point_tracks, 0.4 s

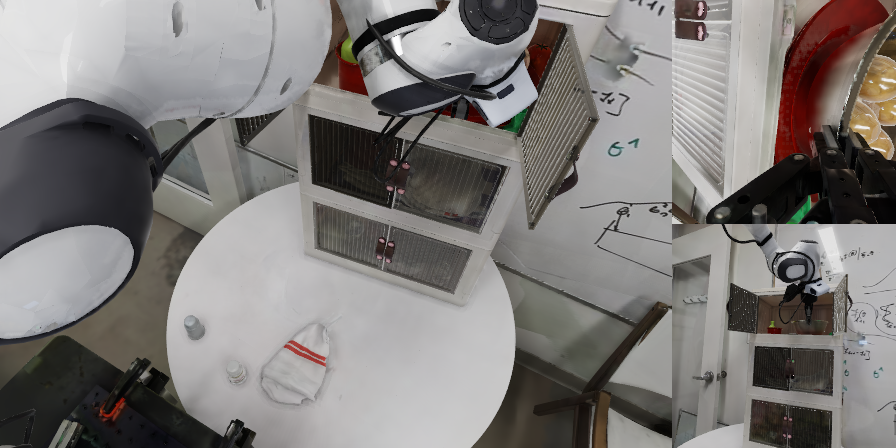R 207 -221 735, 18 -6 98, 18 -98 -9, 9. Camera 1100, 0 -60 -80
0: (471.6, 67.2, 0.617)
1: (461.3, 96.8, 0.737)
2: (464.9, 79.1, 0.734)

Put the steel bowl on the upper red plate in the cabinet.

0: (477.6, 71.0, 0.659)
1: (467.8, 95.7, 0.778)
2: (470.3, 83.9, 0.776)
